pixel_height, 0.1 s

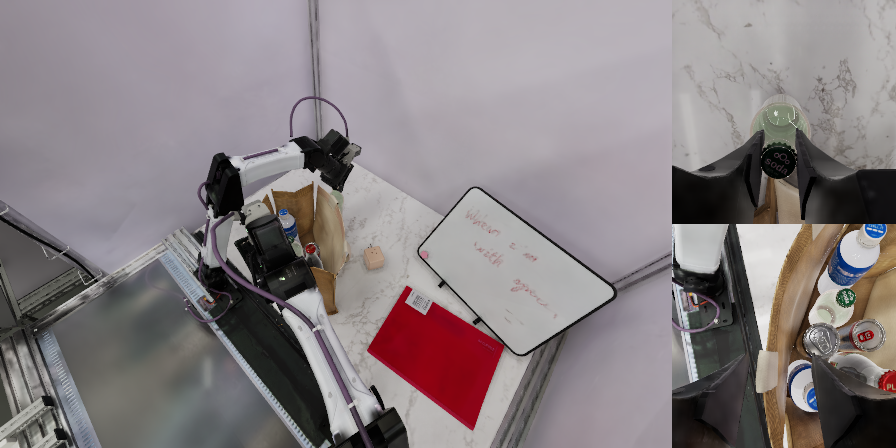R -169 578 336, -45 59 67, 83 0 56, 51. L 8 698 690, 40 81 43, 73 0 -68, 26. Camera 858, 0 80 60, 100 0 0

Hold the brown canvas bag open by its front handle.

R267256281500500500499 L338178204499499501475
